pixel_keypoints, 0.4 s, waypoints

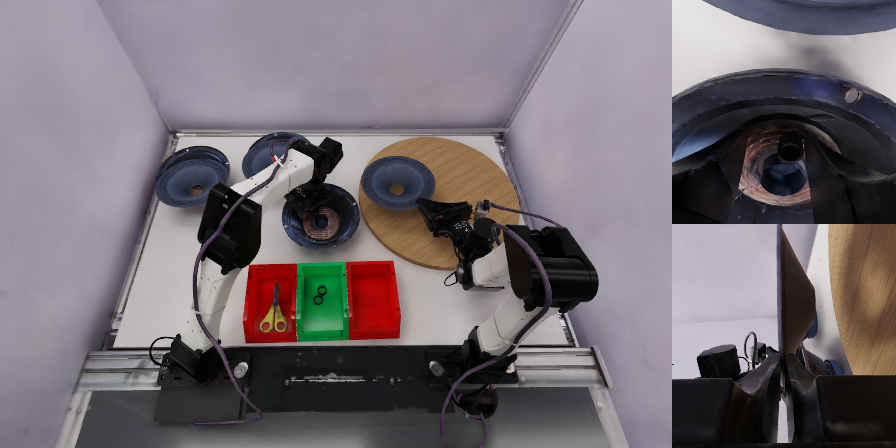R 227 -55 878, -36 -75 56, 5 58 81, 2. L -76 -39 952, -26 27 93, 73 -57 37, 45. Camera 856, 0 -51 -86

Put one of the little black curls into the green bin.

R612522500587466504586472496 L483456495484463497464485498
